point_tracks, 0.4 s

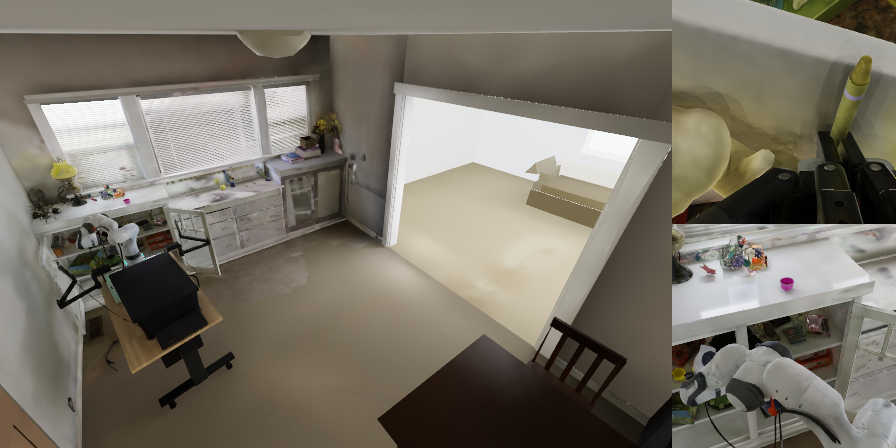R -2519 219 3187, -51 47 72, -58 43 -69, 6. Camera 1842, 0 -86 -51
0: (90.4, 240.3, 3.101)
1: (92.6, 244.7, 3.196)
2: (89.7, 245.9, 3.178)

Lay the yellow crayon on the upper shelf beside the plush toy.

0: (88.4, 240.6, 3.103)
1: (89.8, 244.9, 3.196)
2: (87.6, 245.8, 3.182)
